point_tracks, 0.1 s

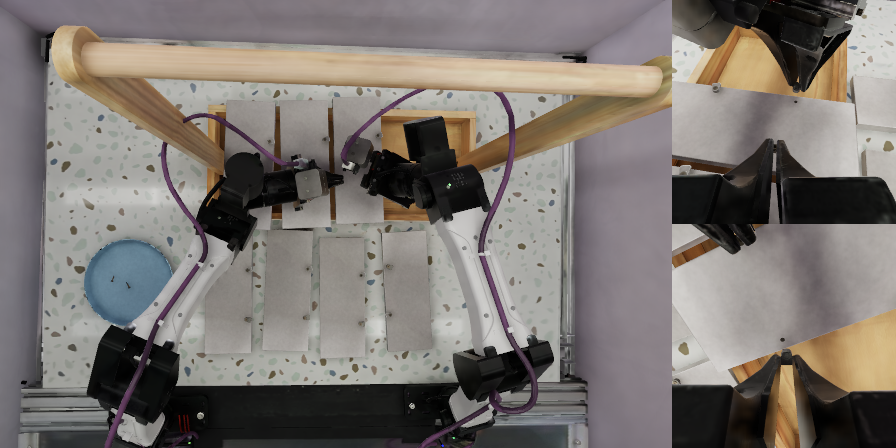R 94 -75 806, -48 -13 87, 35 -94 5, 9. L 3 -82 780, 95 -19 24, 20 98 -1, 5. Camera 900, 5 -1 -100
0: (426.8, 188.3, 0.702)
1: (382.5, 191.8, 0.806)
2: (387.8, 177.6, 0.807)
10: (273.5, 191.0, 0.750)
11: (338.7, 186.4, 0.780)
12: (336.0, 173.4, 0.780)

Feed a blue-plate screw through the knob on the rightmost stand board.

0: (422.3, 189.8, 0.703)
1: (379.2, 190.6, 0.806)
2: (384.1, 179.1, 0.808)
10: (273.2, 191.8, 0.751)
11: (337.9, 185.8, 0.781)
12: (335.7, 175.3, 0.782)
